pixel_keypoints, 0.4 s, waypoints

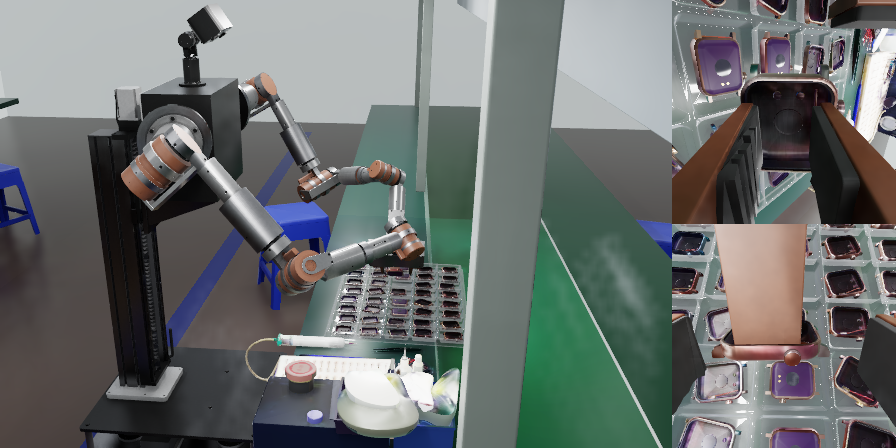R 167 121 1888, 9 42 90, 99 3 -11, 67. L 165 121 1920, -7 90 -42, -7 -43 -90, 19. Camera 874, 0 -94 -34

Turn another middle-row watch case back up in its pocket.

R559547516549571514569571516 L560507500558559497558569502
